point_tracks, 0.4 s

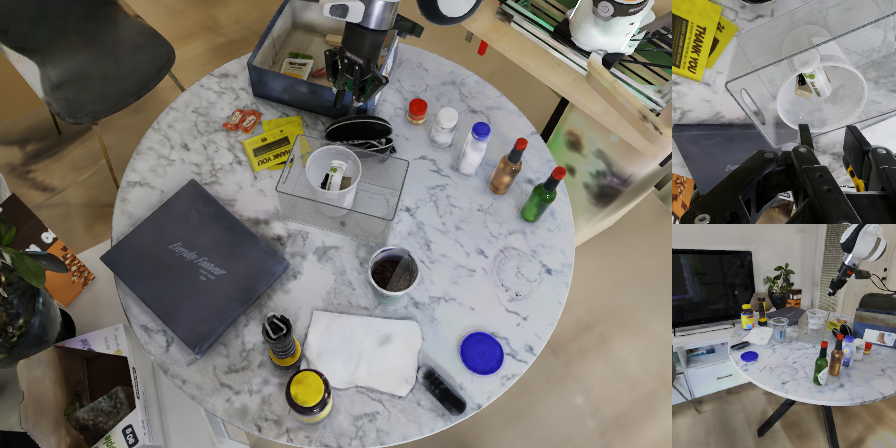R 18 -228 997, -23 72 66, 75 56 -36, 30. Camera 1049, 0 -45 -89
0: (361.6, 46.3, 0.919)
1: (335.7, 99.1, 1.006)
2: (355.4, 111.6, 0.988)

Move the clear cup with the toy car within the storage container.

0: (360.4, 46.6, 0.918)
1: (334.7, 99.5, 1.006)
2: (354.3, 112.0, 0.988)
